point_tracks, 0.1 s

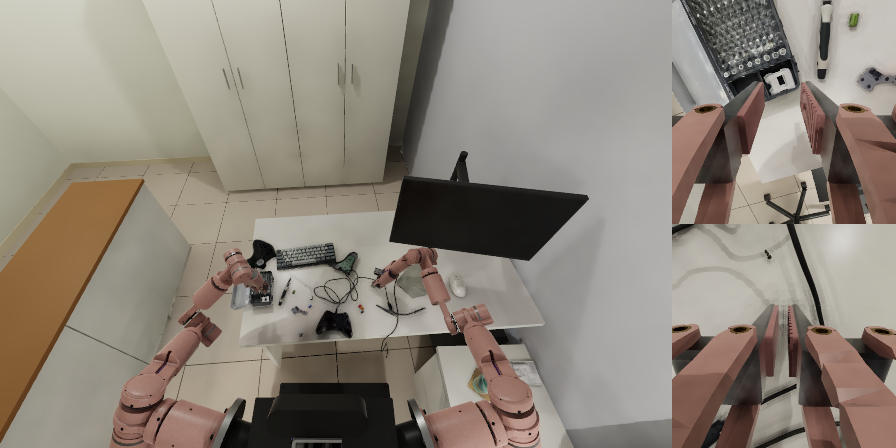R 179 280 1292, -32 49 81, 41 -70 59, 7. L -315 279 1164, 5 54 84, 97 19 -17, 28. Camera 1205, -1 -64 -77
0: (386.7, 275.4, 1.195)
1: (373.6, 286.6, 1.284)
2: (375.5, 281.8, 1.300)
10: (252.3, 280.0, 1.064)
11: (266.1, 291.9, 1.160)
12: (255.6, 289.3, 1.169)

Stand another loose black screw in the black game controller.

0: (386.2, 275.4, 1.197)
1: (373.0, 287.0, 1.285)
2: (375.2, 281.4, 1.303)
10: (252.3, 280.0, 1.064)
11: (266.2, 291.9, 1.160)
12: (255.6, 289.3, 1.169)
